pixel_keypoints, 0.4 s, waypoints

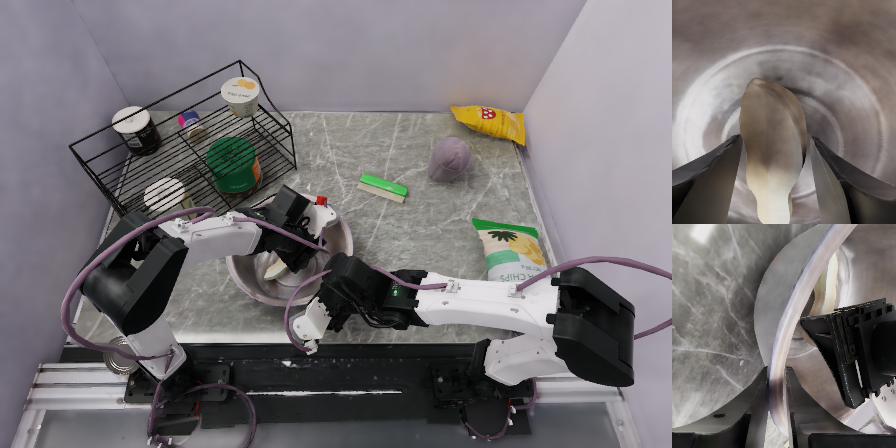R -23 135 802, -63 19 76, -53 -81 -24, 15. L -89 71 923, 35 18 92, 62 69 -37, 57. Camera 861, 2 -51 -86

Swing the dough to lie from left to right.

R528592500492605499485590501 L436539505470564505454534502
